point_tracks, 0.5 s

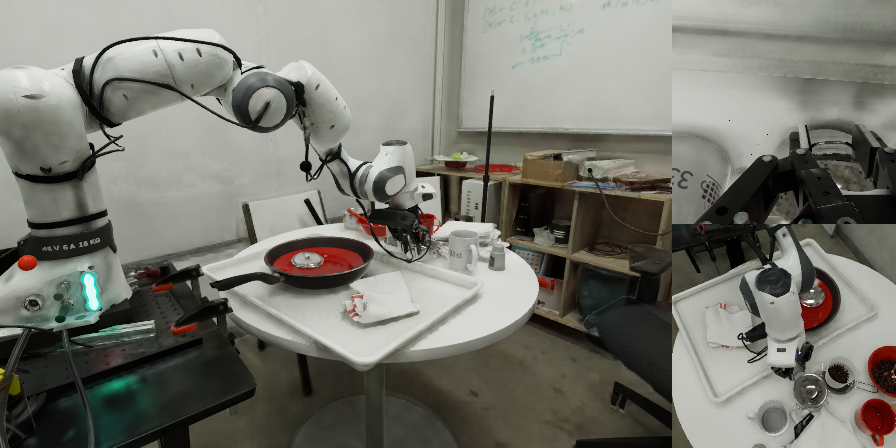R 226 79 1165, 22 85 47, -76 -15 63, 36. Camera 450, -3 -96 -28
0: (406.2, 215.8, 1.108)
1: (420.1, 252.4, 1.147)
2: (403.5, 248.7, 1.183)

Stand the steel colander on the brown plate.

0: (406.3, 212.8, 1.105)
1: (414.5, 248.1, 1.156)
2: (408.6, 246.8, 1.169)
